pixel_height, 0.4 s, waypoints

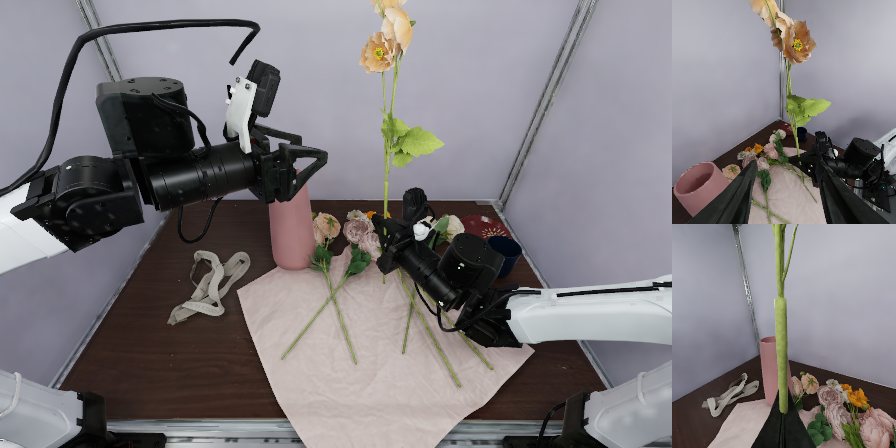R 79 369 451, -57 -15 81, 81 7 58, 0. L -40 198 392, 79 8 60, 61 -1 -79, 58. Camera 667, 0 64 77, 100 -1 0

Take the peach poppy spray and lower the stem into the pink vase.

R378206330518491506499 L314138489505506495499
